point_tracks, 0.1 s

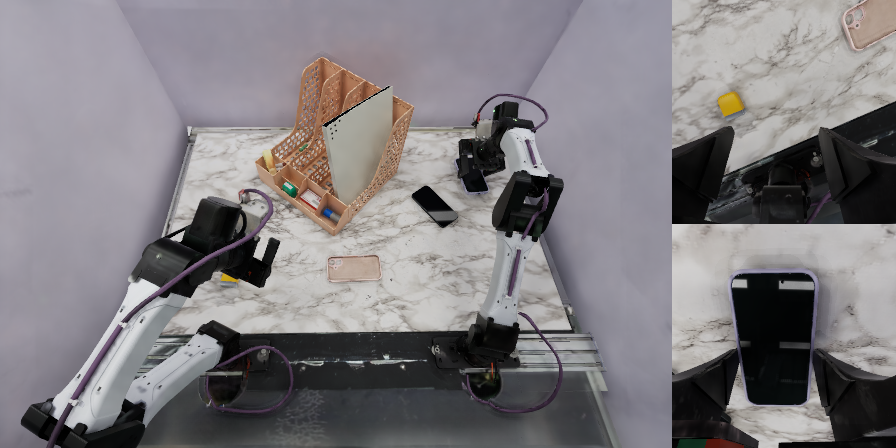R 441 -167 1035, -5 12 99, 100 -6 6, 75. L -189 83 707, 23 -3 97, 91 37 -21, 85. Camera 851, 0 -49 -87
0: (492.5, 160.6, 0.916)
1: (458.3, 173.2, 1.033)
2: (486.7, 171.8, 1.038)
10: (218.4, 271.1, 0.591)
11: (270.9, 271.3, 0.696)
12: (230.6, 252.5, 0.718)

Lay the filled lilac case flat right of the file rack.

0: (493.3, 159.7, 0.920)
1: (466.3, 169.9, 1.039)
2: (482.8, 169.4, 1.040)
10: (218.4, 271.0, 0.591)
11: (270.9, 271.4, 0.696)
12: (230.6, 252.5, 0.718)
